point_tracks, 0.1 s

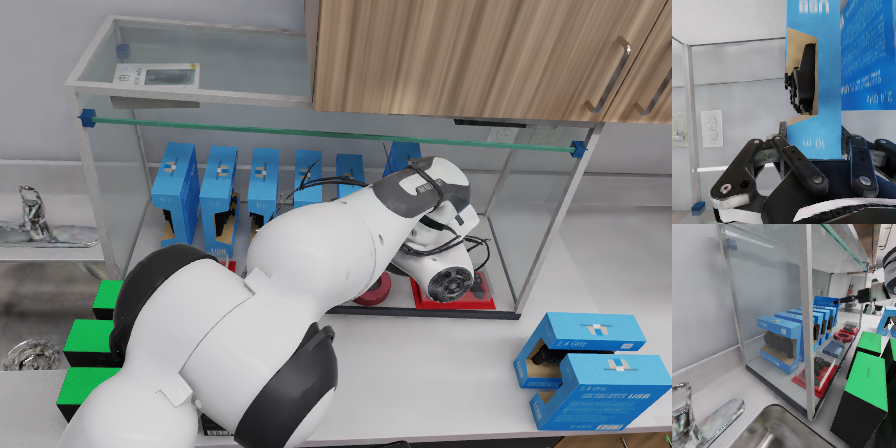R 149 -67 1065, -5 -45 89, -99 -11 -11, 56. Camera 923, 10 -70 -71
0: (420.2, 217.0, 0.958)
1: (427.1, 193.2, 1.069)
2: (390.8, 188.8, 1.061)

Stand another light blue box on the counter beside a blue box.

0: (420.9, 216.1, 0.956)
1: (418.2, 191.3, 1.065)
2: (400.9, 189.2, 1.061)
